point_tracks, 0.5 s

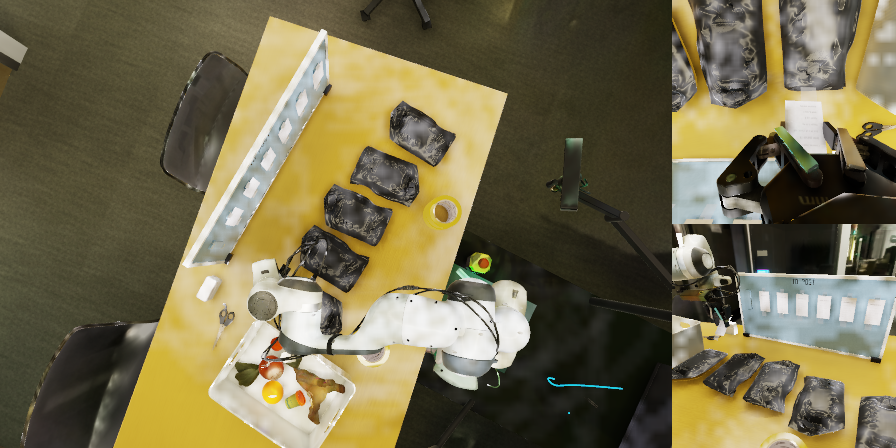R -183 179 1258, -6 -2 100, -54 84 -2, 56. Camera 1432, 0 -7 -100
0: (273.4, 288.4, 1.138)
1: (283.7, 271.3, 1.258)
2: (270.4, 292.0, 1.257)

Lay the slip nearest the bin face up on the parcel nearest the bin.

0: (276.8, 293.6, 1.165)
1: (292.5, 289.6, 1.282)
2: (286.5, 299.3, 1.279)
